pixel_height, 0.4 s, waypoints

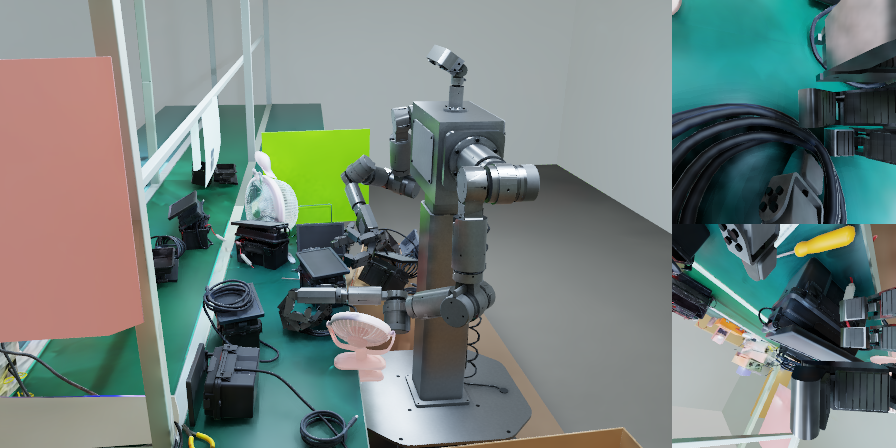R 16 786 1927, -88 35 -33, -33 4 94, 80, tips -59 -48 147, -82 -139 145, -60 -160 144, -6 -90 64. L -101 899 1604, -9 99 -9, -93 -12 -34, 0, tips -57 95 115, -57 117 114, -22 94 84, -11 105 33. Camera 906, 0 34 94, 100 0 0

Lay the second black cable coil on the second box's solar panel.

R342249119500499500501t500499500i500500500m500501500r500500500 L300329012499500500500t500500499i500500500r500500500
